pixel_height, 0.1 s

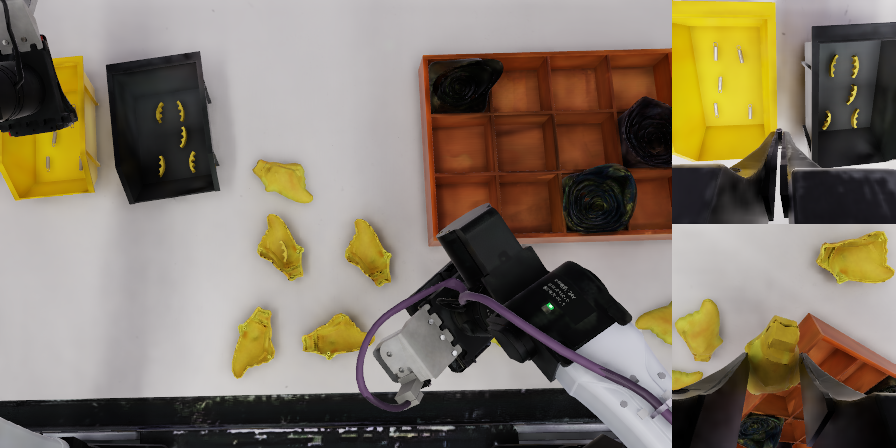R 143 751 66, -28 96 3, -60 -20 77, 41. L -329 729 283, 3 88 48, 99 -10 12, 4. Camera 863, 0 98 19, 100 0 0

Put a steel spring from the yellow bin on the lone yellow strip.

R469271129501518509459 L093123142506495498496
